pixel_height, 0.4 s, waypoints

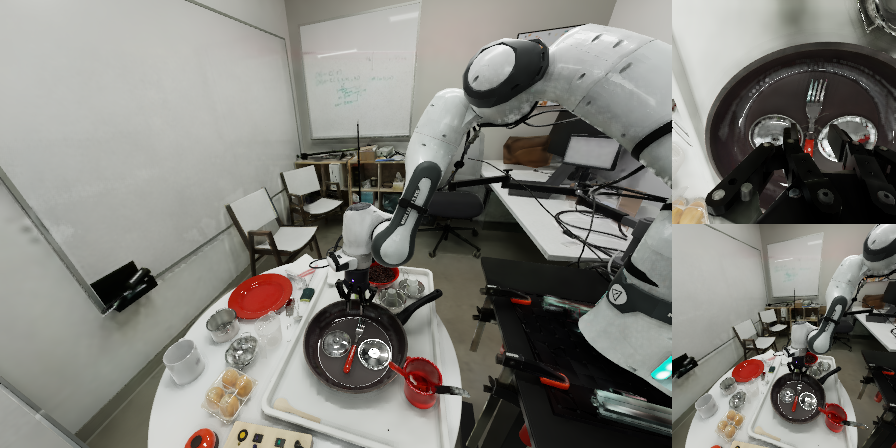R 16 592 552, -8 99 -12, 94 3 -35, 38. Camera 694, -4 45 89, 100 8 0

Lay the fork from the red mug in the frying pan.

R359292172499498496550
